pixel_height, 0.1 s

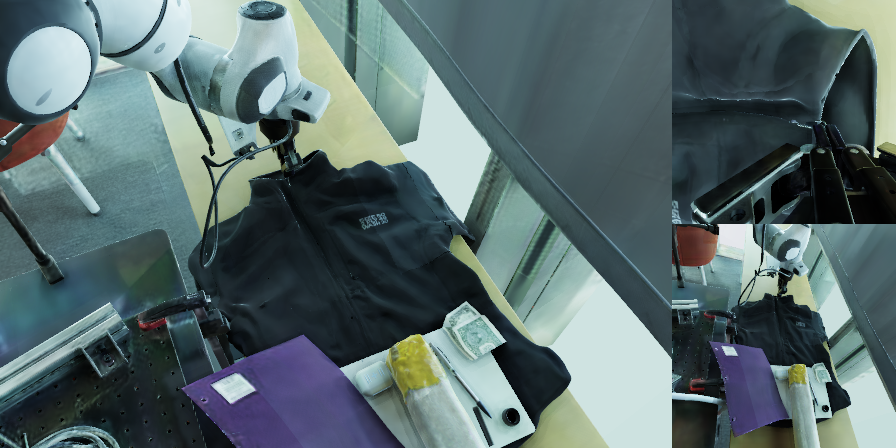R -94 796 709, 3 100 0, -41 2 91, 6. Camera 862, 0 81 59, 100 0 0

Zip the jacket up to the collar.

R283170069500502503520
